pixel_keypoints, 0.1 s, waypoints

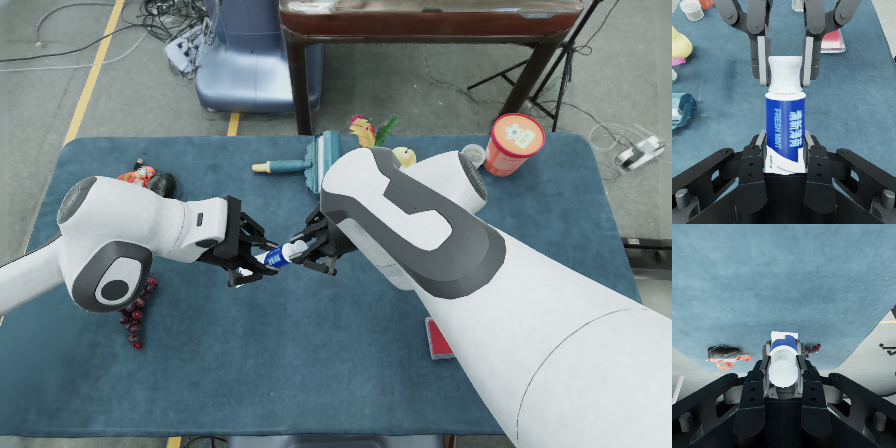R -64 43 676, -70 31 64, 0 90 -44, 25. L -123 65 719, 64 29 71, 4 91 -41, 33. Camera 856, 0 -41 -91

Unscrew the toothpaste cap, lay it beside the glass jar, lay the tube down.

R516503493464528478470542510 L380527501436560509436544491
